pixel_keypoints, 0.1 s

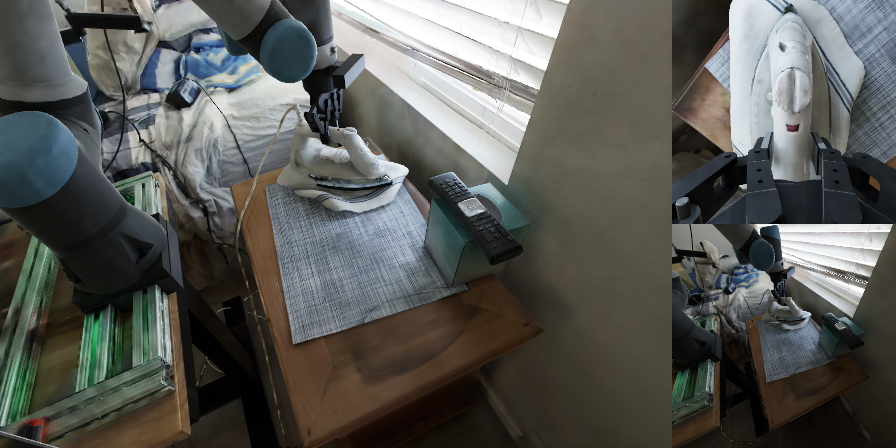R -15 -207 749, 13 66 74, -44 70 -56, 32. Camera 559, -13 -66 -74

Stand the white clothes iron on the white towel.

R486288506497361493492369517
